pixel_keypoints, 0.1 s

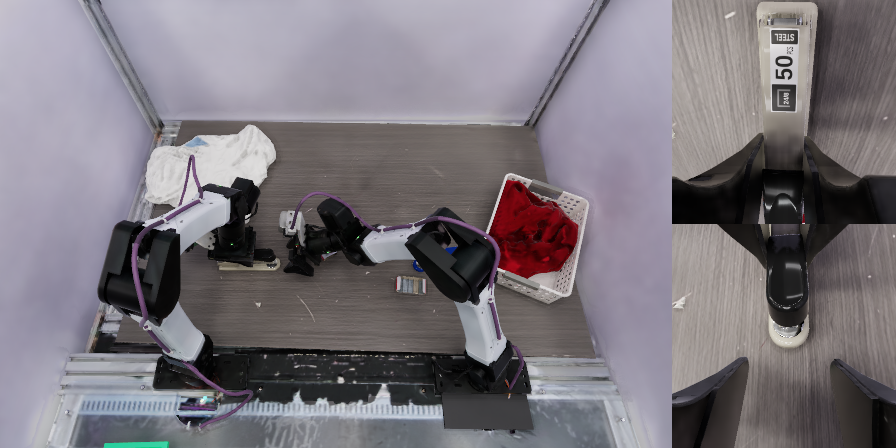R -117 81 1001, -90 21 37, 2 -86 51, 62. L -217 85 1005, -19 51 84, -2 -86 51, 25. Camera 948, -1 -50 -86

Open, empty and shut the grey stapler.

R495535502450570502452529498 L413516500412545494412557506
